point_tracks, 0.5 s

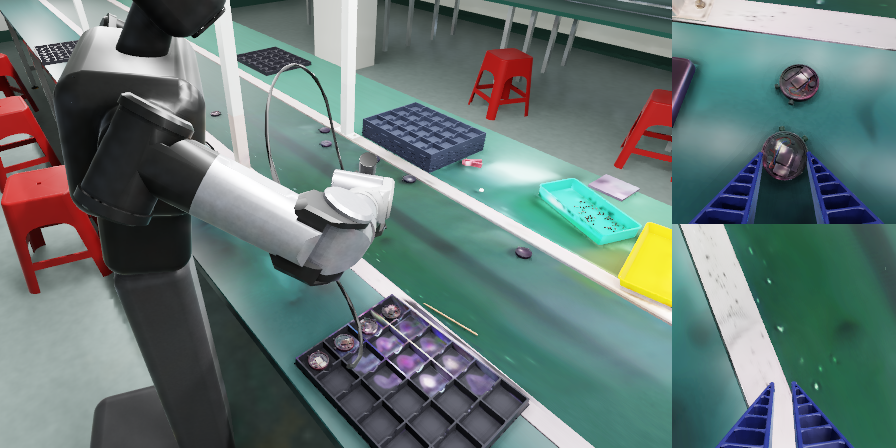R 60 52 1159, -1 36 93, 95 -29 12, 17. L -340 -53 1359, 45 30 84, 74 41 -53, 41. Camera 788, 0 -80 -60
0: (363.1, 227.7, 1.047)
1: (352.9, 246.7, 1.157)
2: (366.8, 242.3, 1.161)
10: (192.5, 191.7, 1.257)
11: (227.6, 210.2, 1.342)
12: (215.1, 202.1, 1.375)

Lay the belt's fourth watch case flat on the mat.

0: (373.6, 238.1, 1.013)
1: (369.5, 255.3, 1.126)
2: (385.0, 254.4, 1.121)
10: (193.0, 192.4, 1.258)
11: (229.3, 211.6, 1.339)
12: (214.3, 202.0, 1.379)
